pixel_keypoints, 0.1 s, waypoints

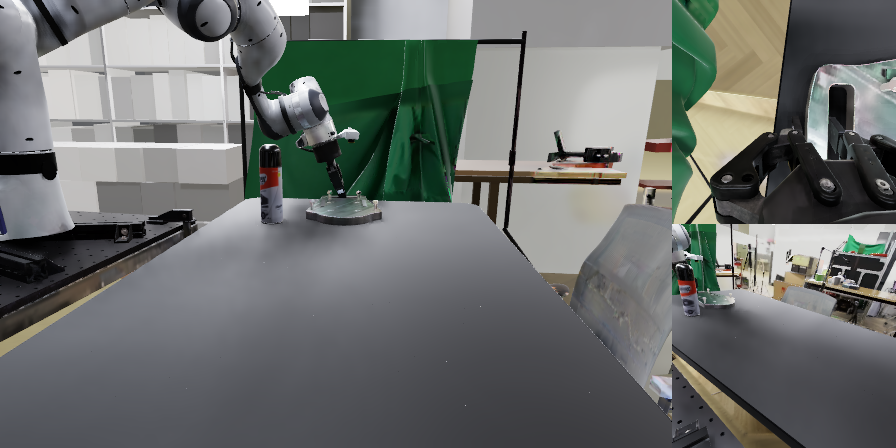R 20 -81 1353, 33 91 24, 0 25 -97, 33. Camera 272, 0 -97 -25

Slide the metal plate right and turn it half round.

R493401499507458487507460511
